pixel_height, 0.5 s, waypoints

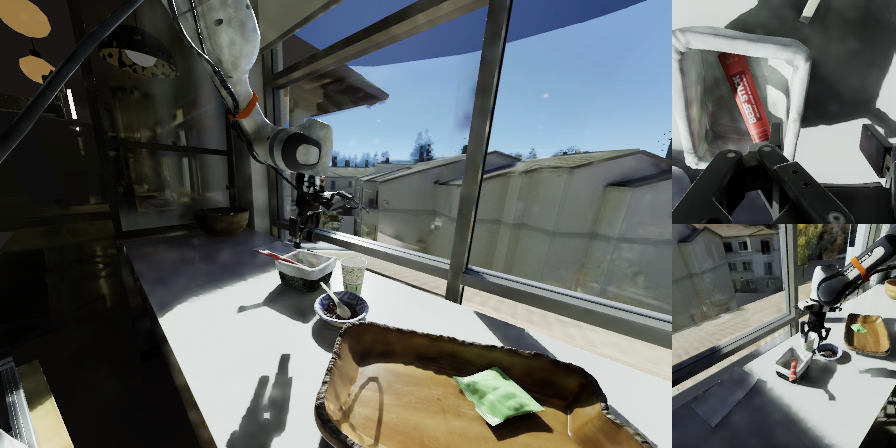R -98 208 639, -15 98 13, -43 6 -90, 62. Camera 388, 0 22 97, 100 -2 0

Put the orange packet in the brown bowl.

R279239161500448533499
